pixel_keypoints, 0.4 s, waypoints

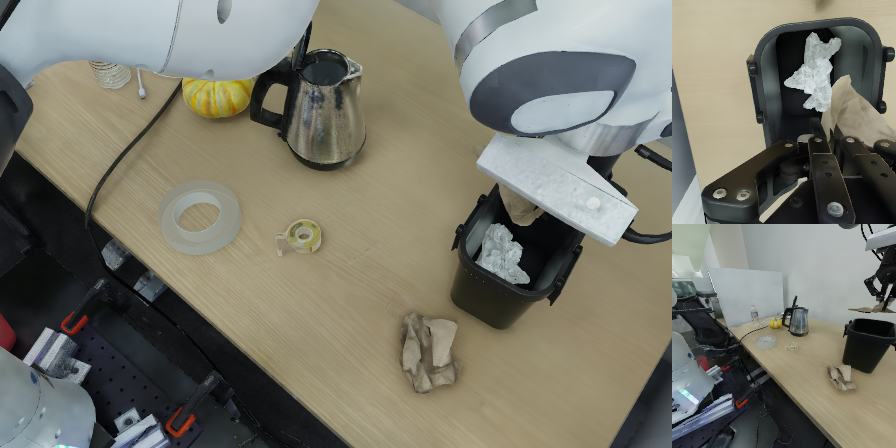R 247 -22 671, 7 45 89, -77 -55 33, 8. Camera 805, 0 -51 -86

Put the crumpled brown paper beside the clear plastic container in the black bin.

R720435588702515577688502572
